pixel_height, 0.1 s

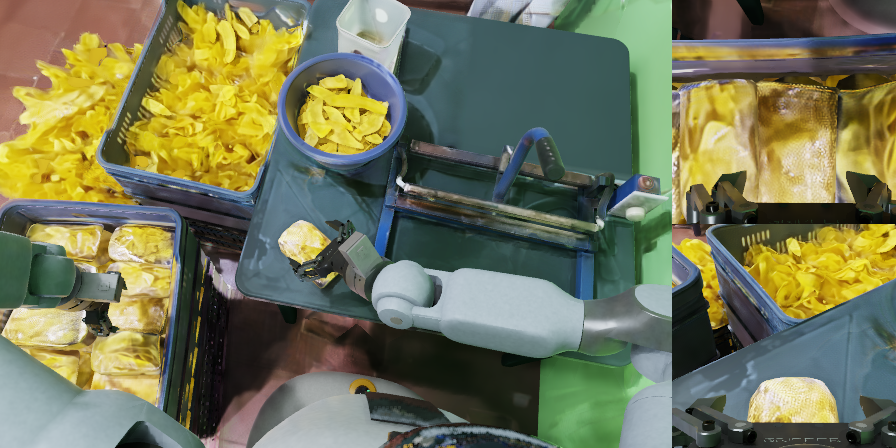R -59 949 297, -56 66 50, 70 4 72, 103. L -438 1011 170, 0 100 0, -5 0 -100, 79. Camera 1027, 0 94 33, 100 0 0

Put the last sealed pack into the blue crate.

R312239113500500500499 L130302042500502500499
